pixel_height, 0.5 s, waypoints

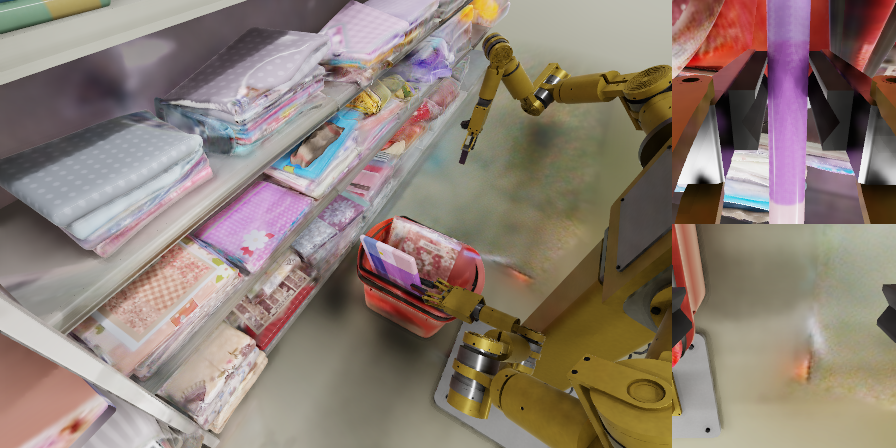R 498 755 1030, 2 100 1, 54 -2 84, 91. L 282 976 602, -58 46 68, -69 16 -70, 20. Camera 1337, 0 74 67, 100 0 0

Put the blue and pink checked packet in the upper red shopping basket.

L418286355499500499480
